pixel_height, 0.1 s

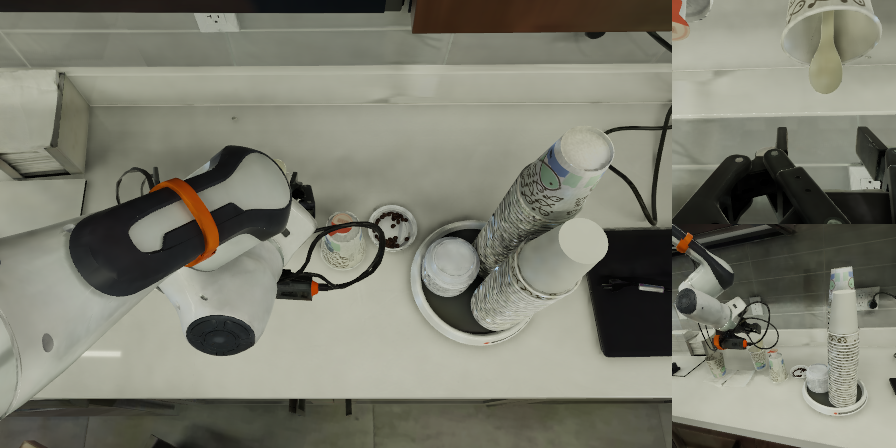R -98 743 362, 7 59 81, -100 1 7, 51. Camera 953, -1 93 36, 100 1 0

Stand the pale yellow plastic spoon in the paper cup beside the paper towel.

R268187214498497502533
